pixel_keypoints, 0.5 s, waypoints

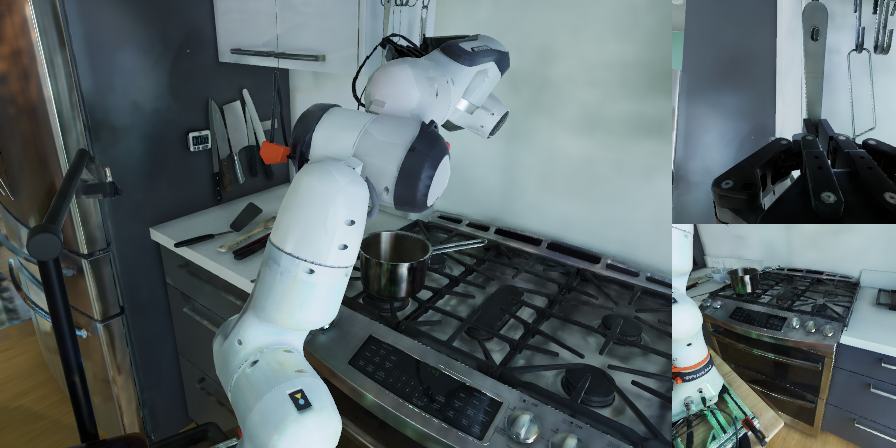R 122 -427 1120, -62 -65 43, 73 -28 63, 11. Camera 645, 0 -91 -41

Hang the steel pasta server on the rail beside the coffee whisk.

R586275502548237505553237499
